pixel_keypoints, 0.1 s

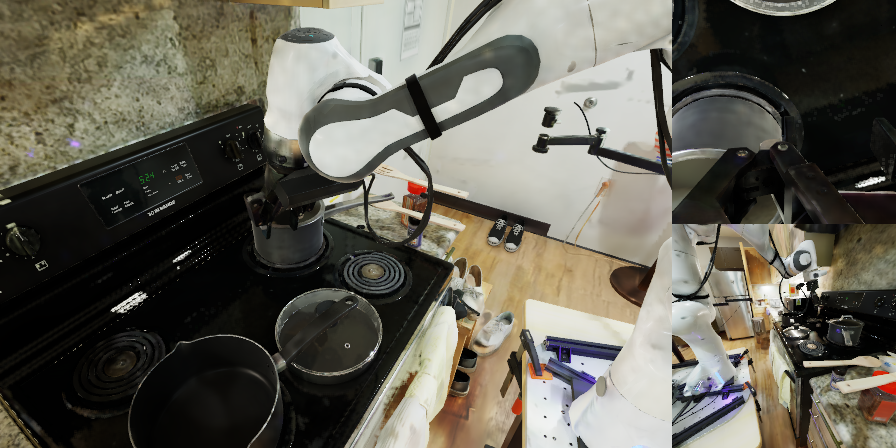R -105 7 694, -20 71 67, -81 27 -52, 52. Camera 652, 0 -82 -57

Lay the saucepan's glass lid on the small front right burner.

R448406550459477537428488548
